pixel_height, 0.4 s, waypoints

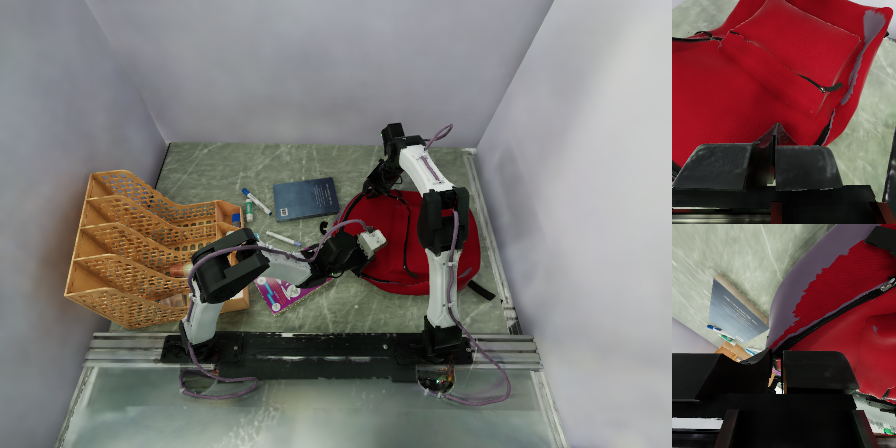R 119 867 634, -33 93 16, 76 36 -54, 10. L 136 904 438, 81 39 44, 48 0 -88, 0. Camera 960, 3 85 52, 100 -3 0

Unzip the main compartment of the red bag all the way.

R365195097487505516490 L368263029494500509500
